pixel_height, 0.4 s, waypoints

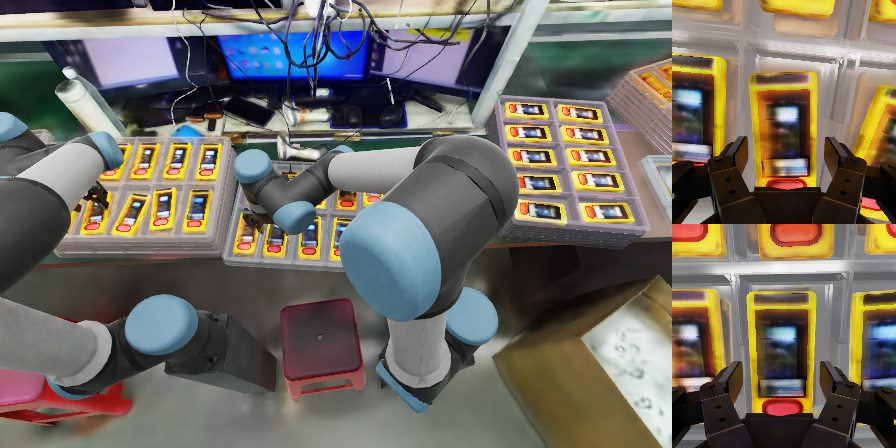R -172 866 450, 0 100 0, 100 0 -8, 62. L -651 798 488, 0 100 1, 100 0 10, 62. Camera 925, 0 88 48, 100 0 0

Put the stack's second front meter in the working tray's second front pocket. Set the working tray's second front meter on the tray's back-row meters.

R276234040500500500499 L094210109500500500500
